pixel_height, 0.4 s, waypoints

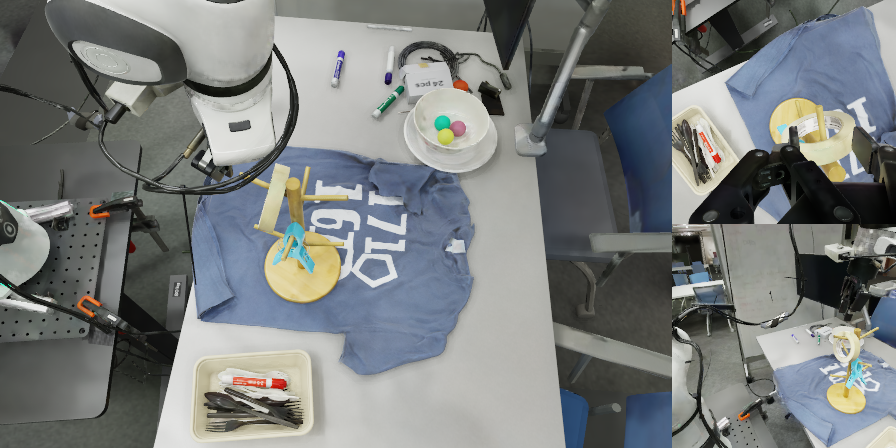R -133 568 387, -14 97 18, 49 -9 87, 50. Camera 997, 1 90 44, 100 -1 0

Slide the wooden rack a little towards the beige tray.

R285161415485476484499
